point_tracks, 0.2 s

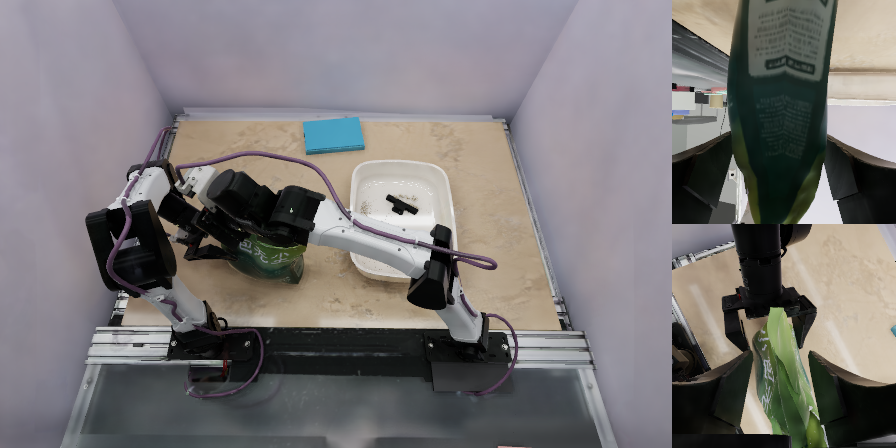R -219 -10 758, -68 -11 72, 46 -84 30, 61. L -230 41 873, 66 52 54, 22 -82 53, 88. Camera 929, 0 -49 -87
0: (260.2, 226.1, 0.671)
1: (218.1, 235.8, 0.746)
2: (239.6, 203.0, 0.770)
10: (194.7, 213.8, 0.809)
11: (246.7, 222.5, 0.902)
12: (230.1, 261.2, 0.845)

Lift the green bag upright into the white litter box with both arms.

0: (257.5, 223.4, 0.675)
1: (215.2, 232.0, 0.748)
2: (236.6, 200.2, 0.772)
10: (194.3, 213.2, 0.808)
11: (246.5, 221.7, 0.900)
12: (229.9, 260.5, 0.844)
